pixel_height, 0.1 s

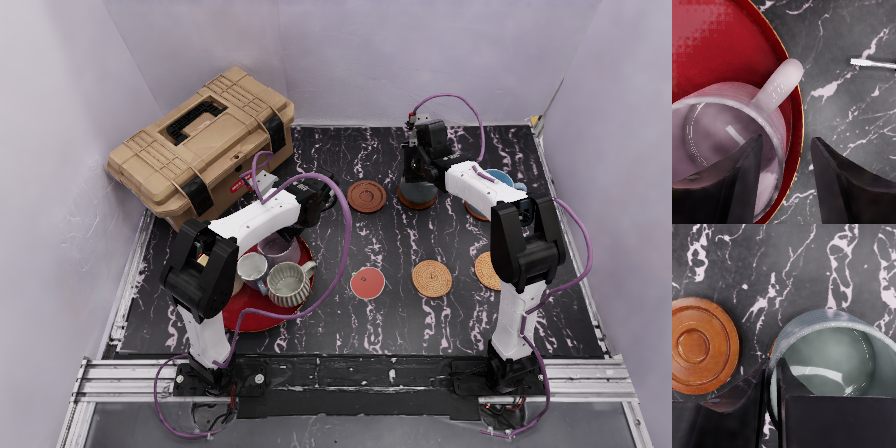R 167 852 674, -22 67 71, 97 11 20, 7. L -142 865 518, -47 76 45, 62 -8 78, 35. Camera 947, -2 86 52, 100 2 0

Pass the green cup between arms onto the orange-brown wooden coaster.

R406173092500497500493 L287228077498501500499
